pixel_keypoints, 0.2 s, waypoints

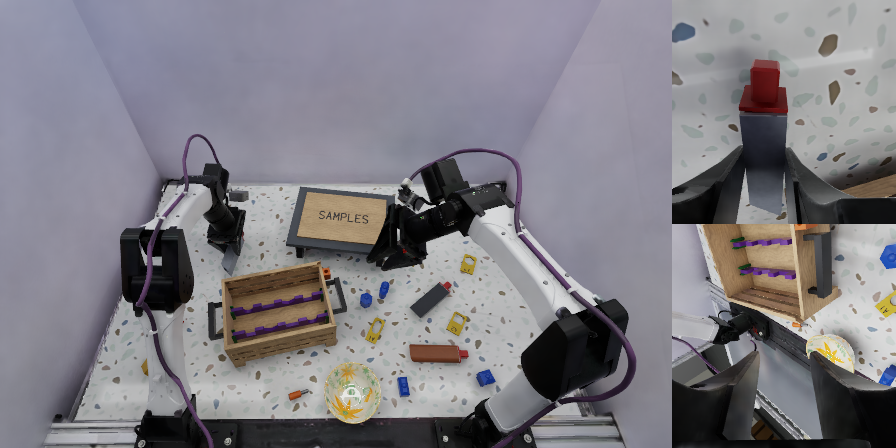R 86 74 741, -70 34 63, 71 42 57, 42. L -282 70 982, 9 47 88, 99 6 -14, 28. Camera 871, 2 -62 -78

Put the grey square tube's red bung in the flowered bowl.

R591487522539475554558493549 L393481439426508441420507444
